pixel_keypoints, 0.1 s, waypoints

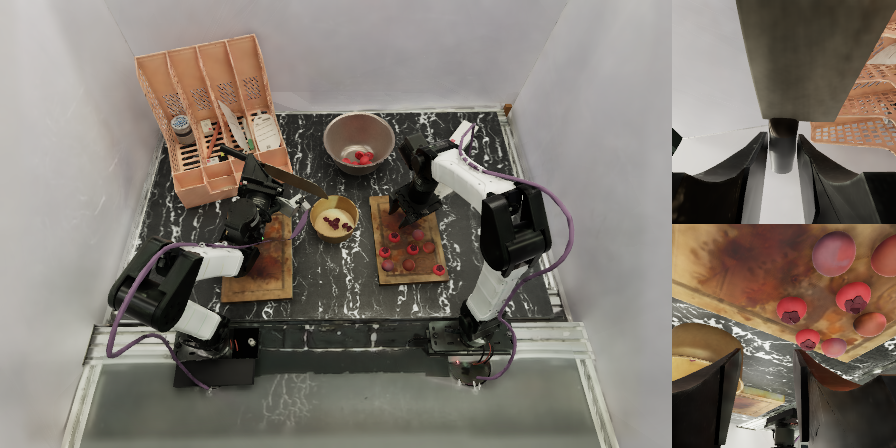R 168 -17 1010, -5 44 90, 52 78 -36, 42. L -201 -145 928, 12 -89 44, -30 39 87, 22. Camera 971, -1 -48 -88

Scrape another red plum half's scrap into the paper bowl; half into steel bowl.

R573467517557489516574518509 L405475500416414490417407510
